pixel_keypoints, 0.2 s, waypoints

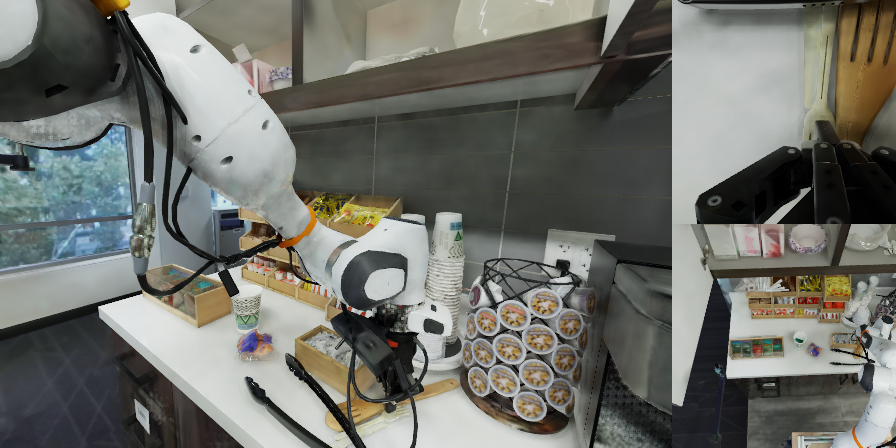R 101 333 502, -3 99 16, -44 -16 88, 0. Camera 435, 2 -99 -16

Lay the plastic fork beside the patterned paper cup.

R563696488564795482555778493
